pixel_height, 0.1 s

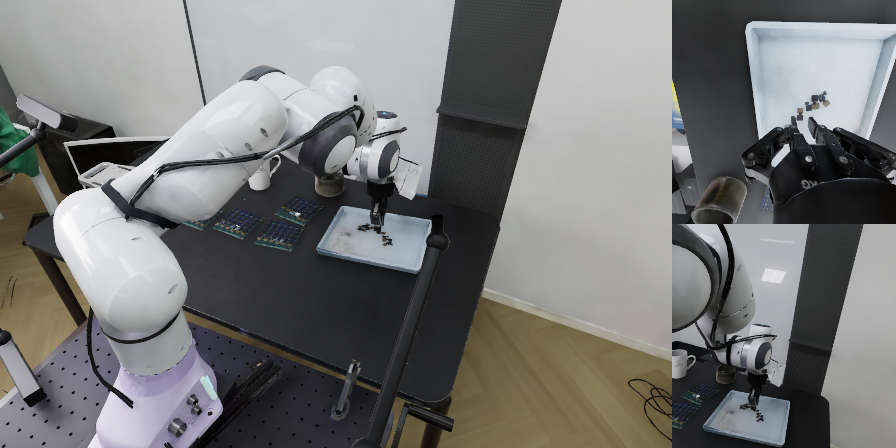R 113 827 1013, 1 100 -1, -31 0 -95, 26. Camera 862, -1 63 78, 100 1 0

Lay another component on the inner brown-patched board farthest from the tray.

R379224034500500502501
